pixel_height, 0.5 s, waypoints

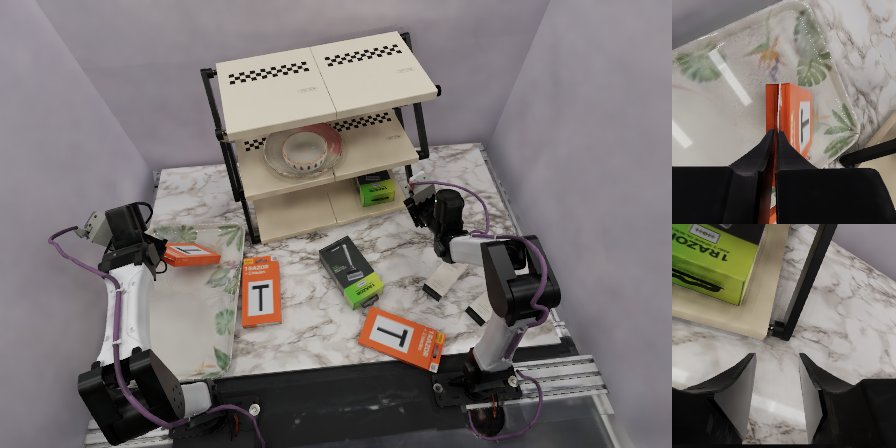R 217 872 647, -28 35 89, 84 -35 40, 35. L -457 779 443, -51 69 51, 42 -32 85, 2. Camera 962, -2 83 55, 100 2 0

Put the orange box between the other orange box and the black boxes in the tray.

R423202083502511534501 L144284129506504498498
